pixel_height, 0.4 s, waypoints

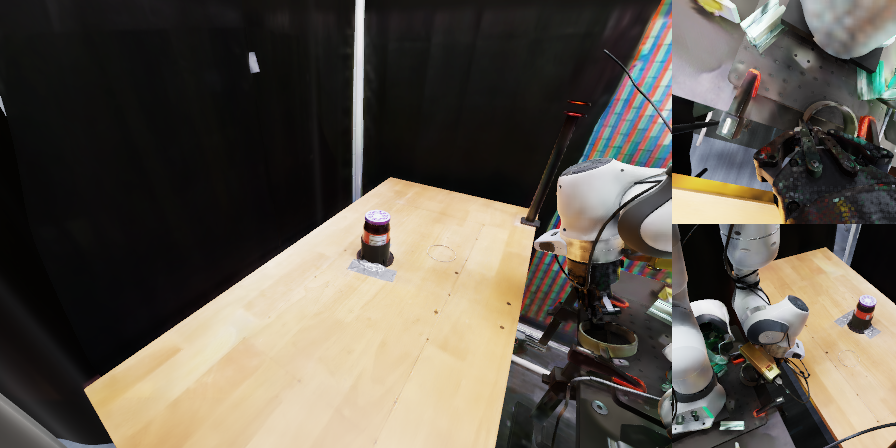R 542 485 383, 30 92 -25, -30 -16 -94, 4. Camera 486, -1 52 86, 100 1 0

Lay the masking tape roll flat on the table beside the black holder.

R596295072500500500497
